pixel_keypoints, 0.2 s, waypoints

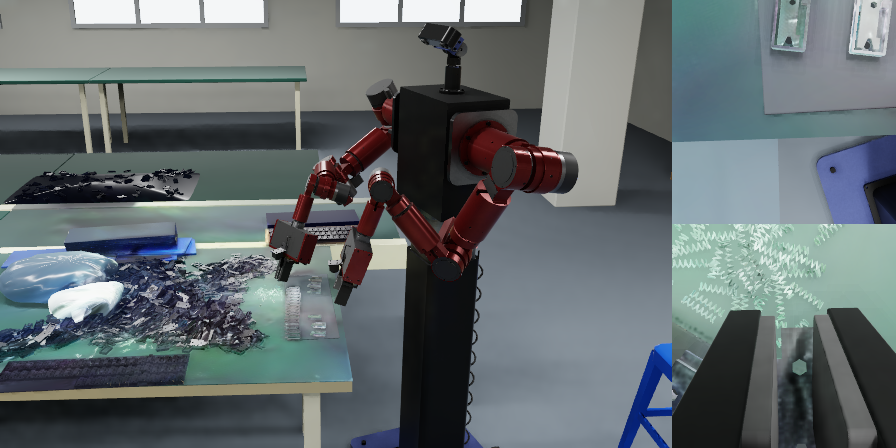R -154 147 1986, -30 95 10, -61 -28 74, 8. L 12 166 1696, -34 89 32, -3 -35 94, 70. Camera 855, 0 -94 -34

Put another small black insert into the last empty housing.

R463510502450570500447567497 L522537500504589502506615498
